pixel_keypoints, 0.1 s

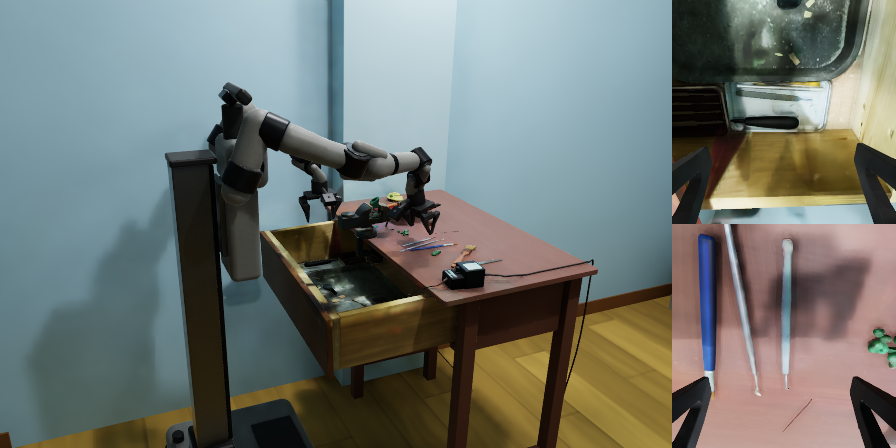R 276 10 1920, 21 86 46, -55 -28 78, 89. L -53 -24 2047, 2 94 35, -93 14 -33, 89. Camera 722, 0 -94 -34

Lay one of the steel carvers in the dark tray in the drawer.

R579456500596512501573497501
